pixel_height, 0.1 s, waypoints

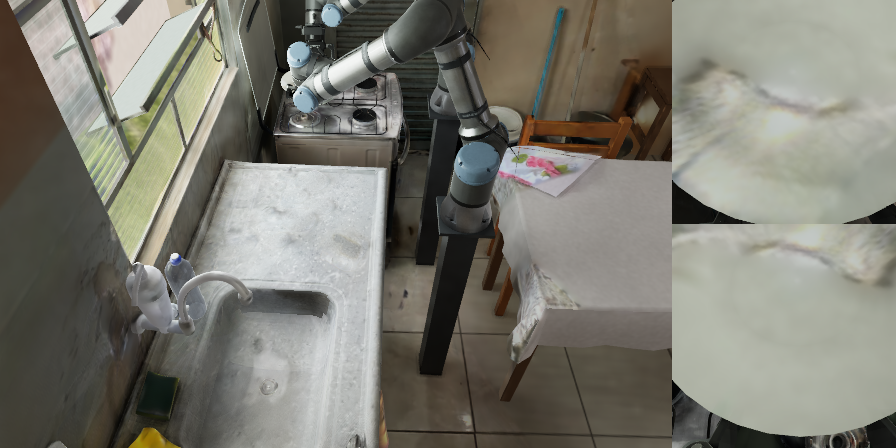R -97 1026 1819, -4 87 -49, -100 0 7, 87. L -113 1027 1609, 4 87 50, 100 0 -8, 87. Camera 1109, -1 72 70, 100 2 0

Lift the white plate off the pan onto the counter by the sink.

R317085093499501500500 L311117092501500500499
